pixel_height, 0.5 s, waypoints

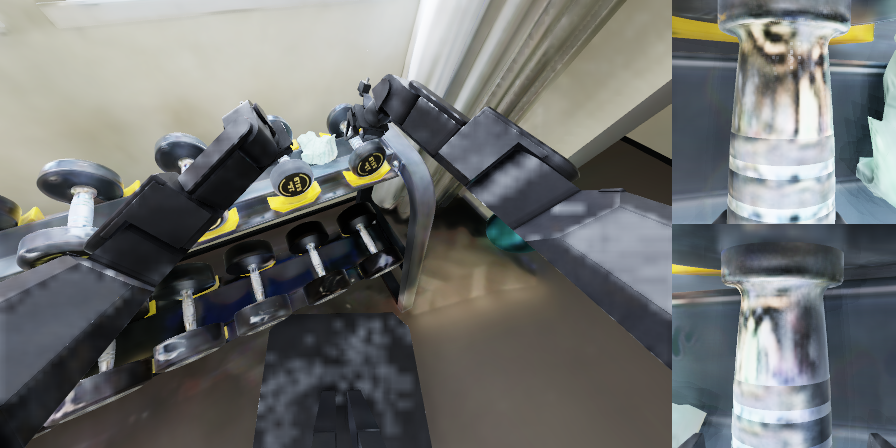R 60 361 526, -45 86 26, 87 34 37, 57. L -145 355 431, 13 85 50, 86 -35 37, 32. Base. Camera 421, 1 86 51, 100 -1 0

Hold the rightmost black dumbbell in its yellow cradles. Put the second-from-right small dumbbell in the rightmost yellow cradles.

R354139058500500500501 L283157066500500500468 B500500500
